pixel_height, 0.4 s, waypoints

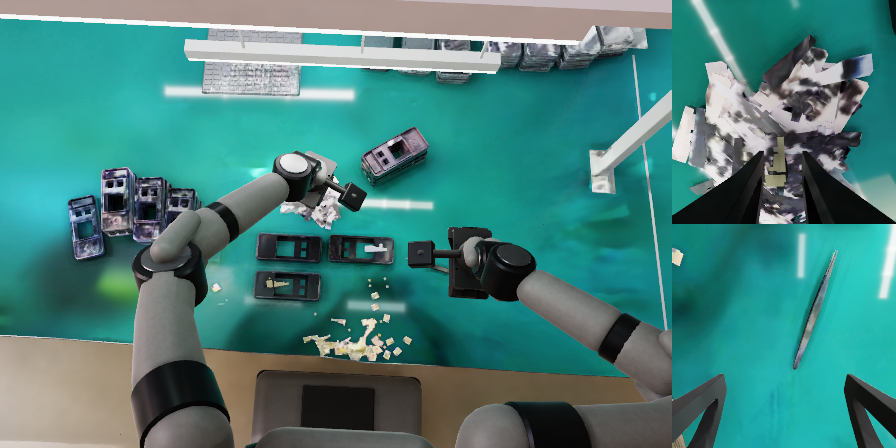R 226 1046 249, -8 100 0, 5 0 100, 75. L -41 1148 430, -1 100 0, -44 -1 -90, 23. Camera 1169, 1 95 31, 100 -1 0

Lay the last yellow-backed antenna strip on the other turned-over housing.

R458271123500500500501 L313196014501500499501
